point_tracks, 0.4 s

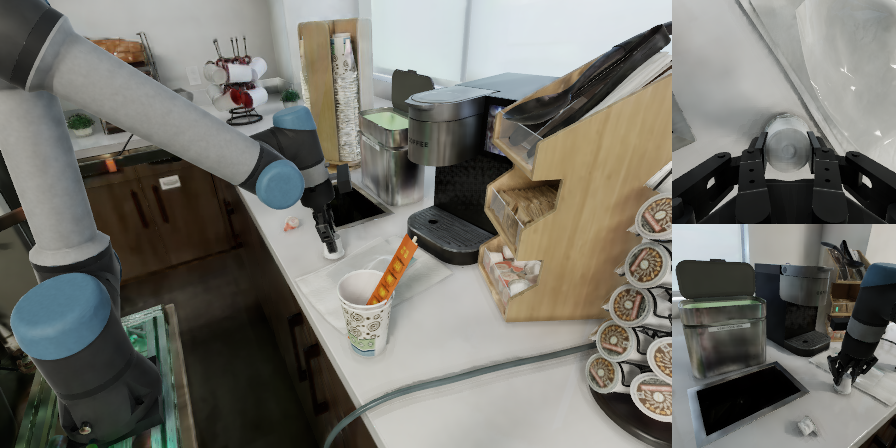R -10 38 857, 25 84 48, 1 50 -87, 33. Camera 497, -9 -86 -50
0: (317.0, 194.7, 0.799)
1: (331.6, 234.8, 0.880)
2: (331.5, 247.2, 0.834)

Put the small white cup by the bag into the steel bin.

0: (311.2, 184.7, 0.783)
1: (326.6, 230.0, 0.850)
2: (326.4, 234.7, 0.832)
